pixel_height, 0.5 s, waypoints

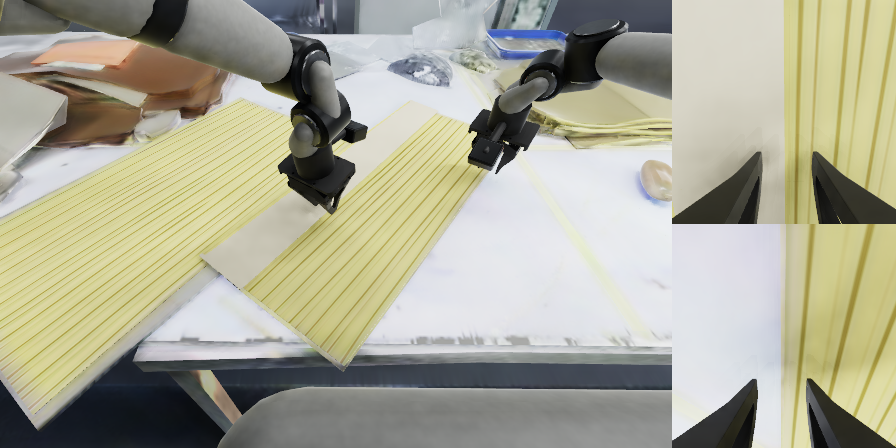R 304 384 533, 8 99 10, -80 1 60, 31. L -16 379 414, 13 98 16, 80 0 -60, 31. Base. Camera 413, 1 72 69, 100 -1 0

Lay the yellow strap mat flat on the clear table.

R487170016500500500501 L325209021500500500501
